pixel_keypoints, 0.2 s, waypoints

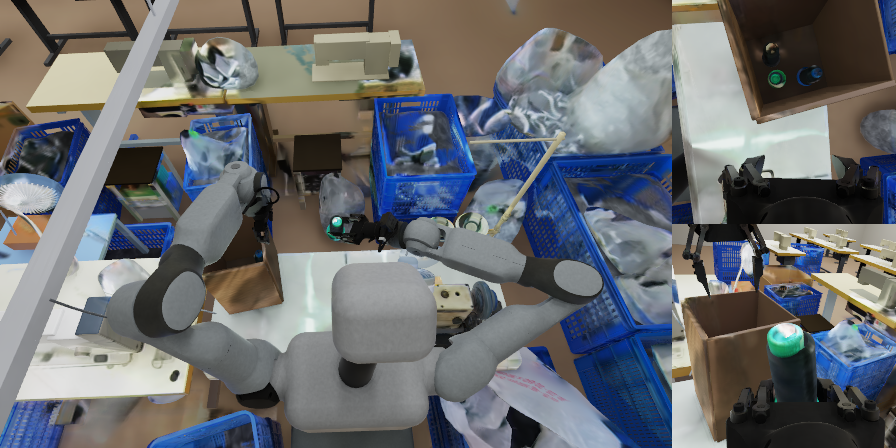R -8 10 1131, -79 -7 61, 36 -86 37, 46. L -205 22 1092, 4 42 90, 5 -91 42, 78. Camera 1421, -3 -53 -85

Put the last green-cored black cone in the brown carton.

R519512495487513501489505486 L432484492442486495438535492
